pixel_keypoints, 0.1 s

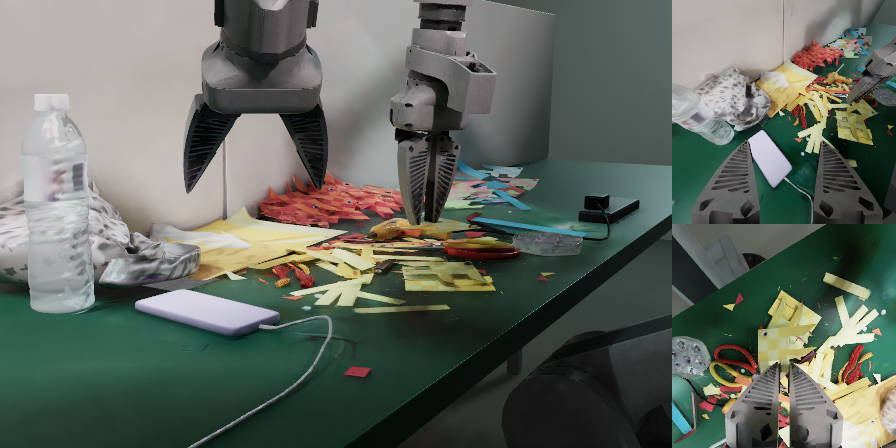R 115 -12 999, -6 96 28, -88 8 -47, 16. L -82 -46 766, -12 64 76, 98 -3 19, 119. Camera 239, 0 -98 -18

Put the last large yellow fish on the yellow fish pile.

R602366470601504466588506474 L425295500486430500350434500
